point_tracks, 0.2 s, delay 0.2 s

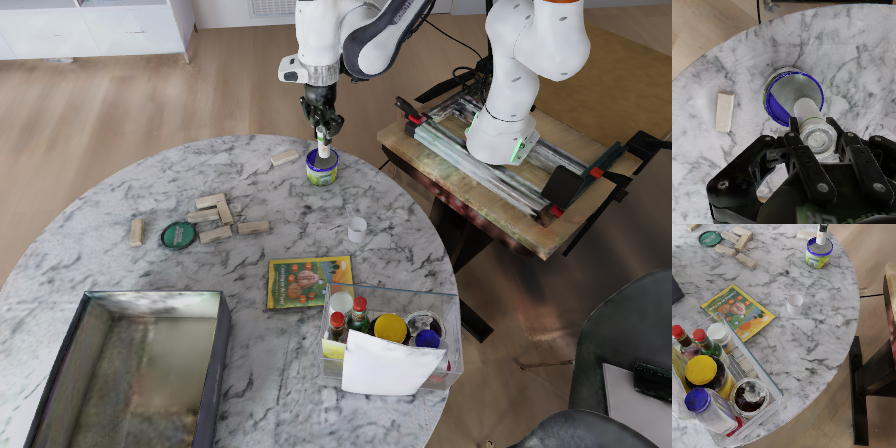R -33 -217 1030, 1 62 79, 65 59 -47, 34. Camera 842, 0 -60 -80
0: (320.9, 95.3, 0.935)
1: (316.0, 131.6, 1.042)
2: (329.7, 142.3, 1.017)

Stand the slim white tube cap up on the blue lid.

0: (320.0, 99.0, 0.946)
1: (319.2, 137.2, 1.046)
2: (324.1, 141.3, 1.037)
